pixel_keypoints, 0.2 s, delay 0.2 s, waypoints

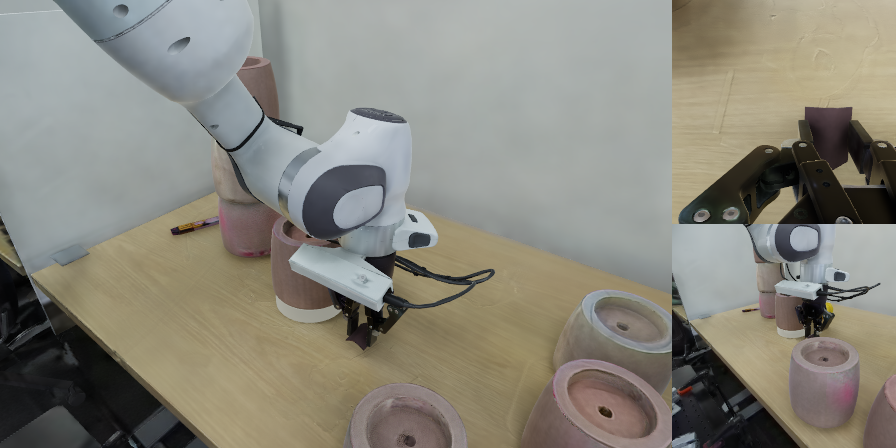R 41 169 682, -4 87 49, -80 -32 50, 31. Camera 556, 0 -85 -52

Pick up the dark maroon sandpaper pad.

R527457412527573429515565408
